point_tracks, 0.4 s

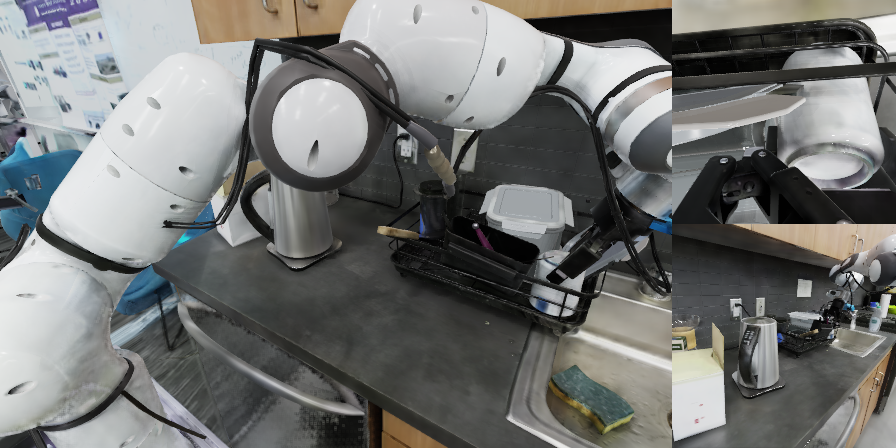R 386 79 601, -23 67 71, -72 37 -58, 72. Camera 500, -6 -88 -47
0: (616.8, 223.1, 0.517)
1: (570.3, 258.6, 0.628)
2: (551.4, 282.7, 0.575)

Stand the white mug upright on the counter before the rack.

0: (631.3, 207.6, 0.493)
1: (577.6, 252.1, 0.594)
2: (565.1, 264.5, 0.565)
